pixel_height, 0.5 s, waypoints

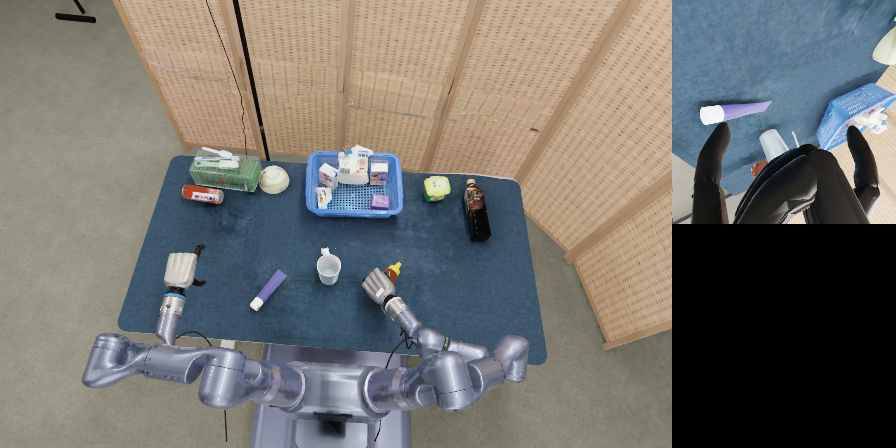R 170 1302 447, 5 100 5, -74 0 67, 51, tips -32 92 118, -50 132 136, -46 76 90, -56 72 72, -63 75 51. L -394 1183 476, 56 73 38, 0 -46 89, 96, tips 30 74 132, 43 155 136, 39 78 82, 46 79 64, 56 80 46. Camera 1359, 2 88 47, 100 -2 0

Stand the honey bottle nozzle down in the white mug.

R366263222458506549452i500501500 L203266176500500500499i500500500
